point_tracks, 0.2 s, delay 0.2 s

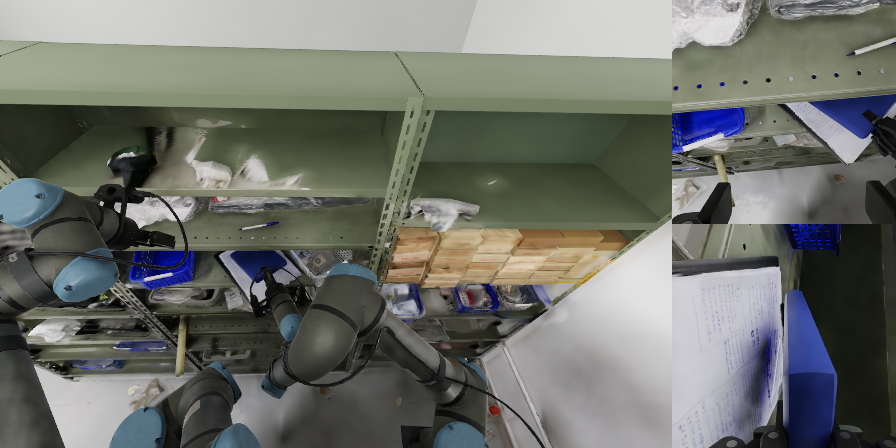R -277 187 1055, -51 -44 74, -9 -82 -56, 21. L -462 52 699, 0 26 97, 100 5 -1, 88. Camera 1361, 3 -70 -72
0: (275.3, 291.5, 0.967)
1: (265.8, 275.9, 1.067)
2: (263.3, 268.2, 1.044)
10: (120.6, 233.7, 0.583)
11: (177.0, 245.3, 0.698)
12: (135.5, 243.1, 0.700)

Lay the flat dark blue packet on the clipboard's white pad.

0: (273.2, 289.9, 0.990)
1: (264.2, 273.3, 1.087)
2: (262.9, 269.0, 1.074)
